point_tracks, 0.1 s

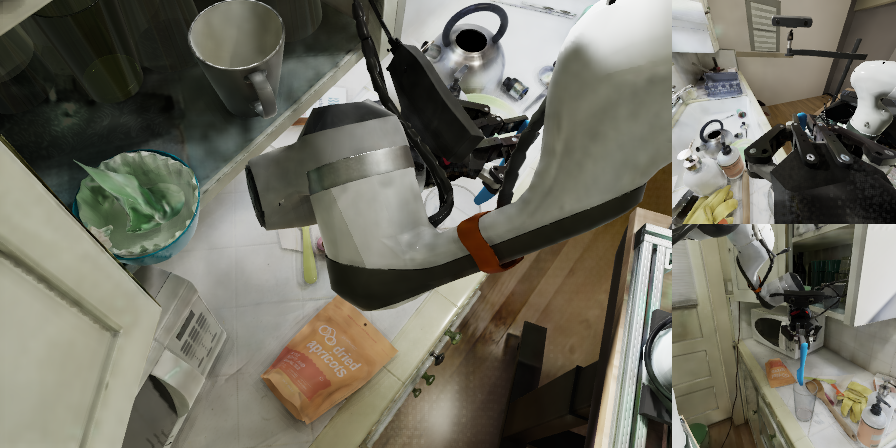R 227 -113 671, 89 -26 37, 41 80 -43, 21. Camera 870, 0 -45 -89
0: (441.0, 152.1, 0.626)
1: (512.2, 119.4, 0.680)
2: (531.1, 143.9, 0.662)

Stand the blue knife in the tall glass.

0: (435.5, 153.6, 0.628)
1: (511.6, 126.2, 0.676)
2: (520.7, 138.4, 0.668)
